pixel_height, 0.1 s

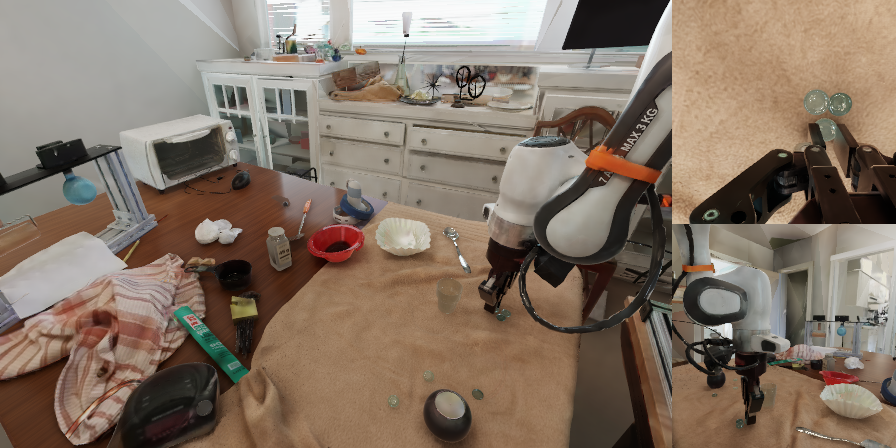R 310 505 487, 0 100 0, -76 0 -66, 16. Camera 529, -2 52 85, 100 3 0

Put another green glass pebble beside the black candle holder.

R493304026500500500484
